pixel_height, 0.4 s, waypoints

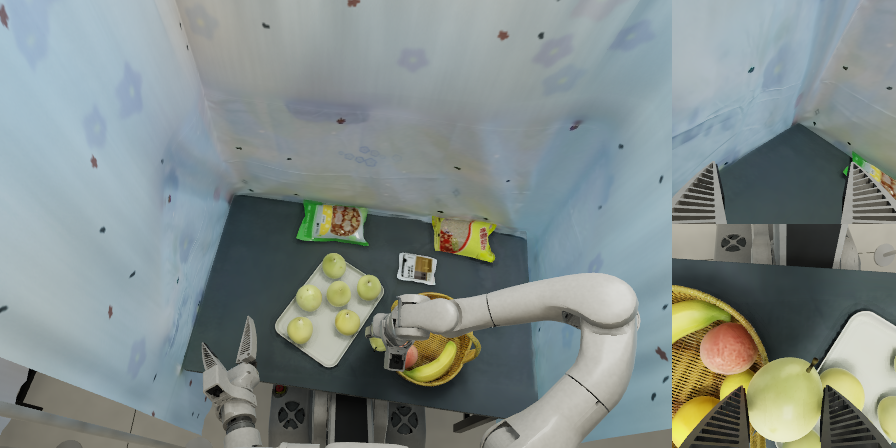R 140 1233 343, -7 98 17, -99 -8 9, 73. L -251 1138 320, -27 37 89, 85 -34 40, 119. Camera 1374, 1 87 48, 100 -1 0

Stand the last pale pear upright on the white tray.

R350331137489550533489 L228334236500500500499
